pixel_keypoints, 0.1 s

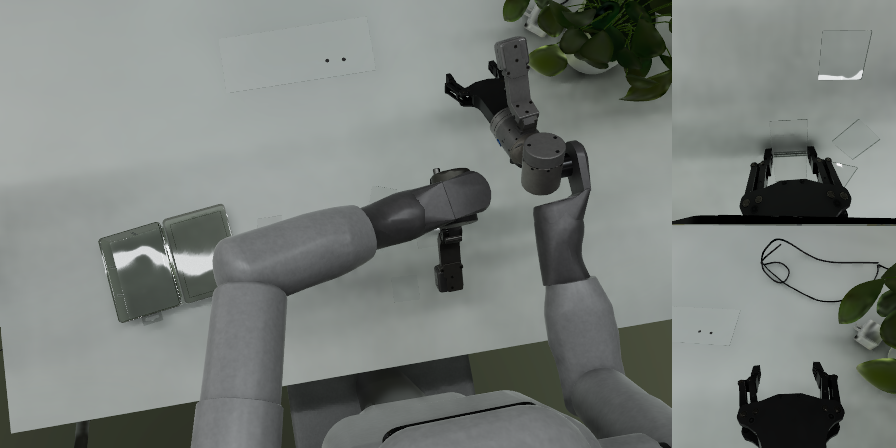R 237 -263 1060, -25 -69 67, 95 -29 6, 72. L 170 -5 1124, 0 13 99, -99 16 -2, 48. Camera 1131, 0 -13 -99

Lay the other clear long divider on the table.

L601480490570500491611489491
